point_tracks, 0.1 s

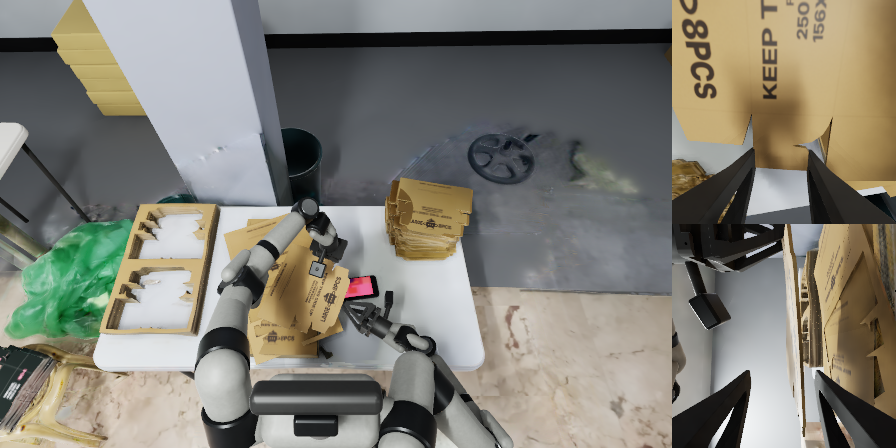R 37 249 1147, -85 -45 28, 0 53 85, 49. L -21 110 1228, 1 53 85, -94 -29 19, 39. Camera 1260, -1 -53 -85
0: (383.8, 329.0, 1.113)
1: (348.7, 303.5, 1.118)
2: (348.0, 311.7, 1.176)
10: (328.4, 239.6, 1.126)
11: (320.8, 255.6, 1.234)
12: (338.1, 261.2, 1.222)

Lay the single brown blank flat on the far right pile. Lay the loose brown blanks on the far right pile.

0: (379.1, 325.3, 1.120)
1: (344.3, 299.6, 1.127)
2: (344.2, 308.0, 1.186)
10: (328.4, 239.7, 1.126)
11: (322.7, 256.2, 1.232)
12: (336.3, 260.7, 1.223)
